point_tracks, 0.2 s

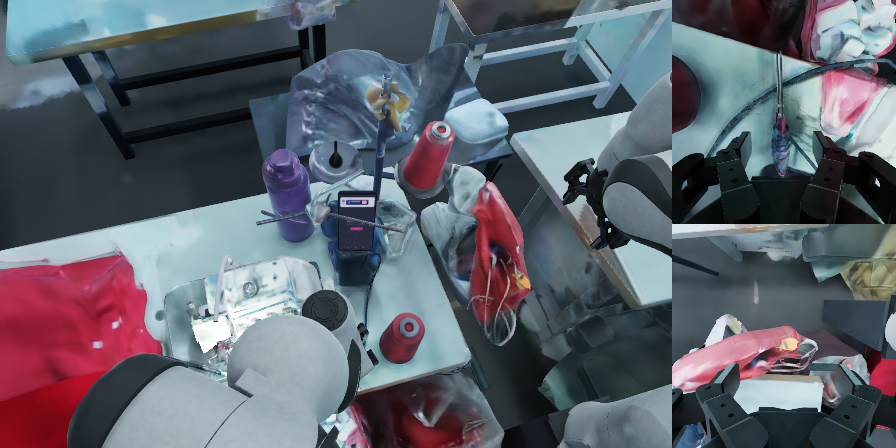R 430 -3 836, 2 49 87, 30 83 -47, 85. L 7 274 1003, 7 45 89, -85 50 -18, 55. Camera 1048, 0 -49 -87
0: (616.0, 183.8, 0.731)
1: (566.6, 198.0, 0.860)
2: (599.5, 247.9, 0.811)
10: (335.3, 342.1, 0.896)
11: (324.2, 365.0, 0.996)
12: (354.7, 345.4, 1.010)

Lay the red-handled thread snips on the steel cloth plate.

10: (335.1, 342.6, 0.903)
11: (324.3, 365.2, 1.004)
12: (354.5, 345.6, 1.017)
